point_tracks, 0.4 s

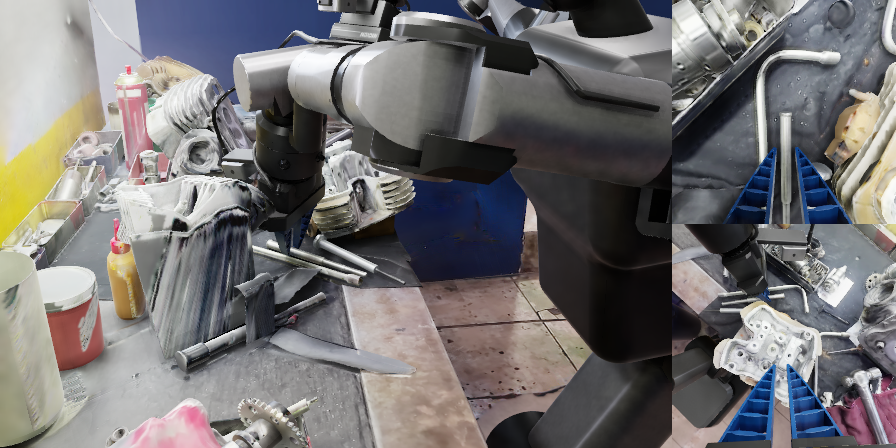R 22 -198 1027, -28 96 6, -76 -26 60, 11. L -63 32 960, -8 73 67, 55 -53 64, 20. Camera 432, 0 -92 -40
0: (372.2, 21.0, 1.021)
1: (358.0, 97.9, 1.018)
2: (342.4, 95.0, 1.037)
10: (295.4, 181.9, 0.879)
11: (300.5, 238.7, 0.973)
12: (284.2, 254.0, 0.947)

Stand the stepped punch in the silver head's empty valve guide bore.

0: (372.3, 21.0, 1.021)
1: (357.7, 97.8, 1.018)
2: (342.8, 95.1, 1.036)
10: (294.7, 183.7, 0.881)
11: (299.7, 240.4, 0.974)
12: (283.8, 255.4, 0.949)
